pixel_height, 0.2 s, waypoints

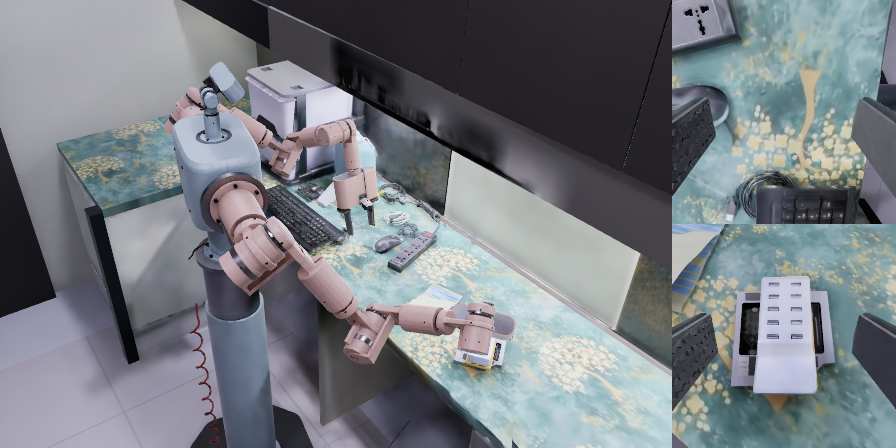R 392 1167 1208, 24 76 60, 93 -1 -36, 81. L 80 1145 1660, 13 97 -19, -79 -1 -61, 81. Camera 1292, 0 56 83, 100 0 0

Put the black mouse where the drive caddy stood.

R483331122499500501501 L367229129502460505501
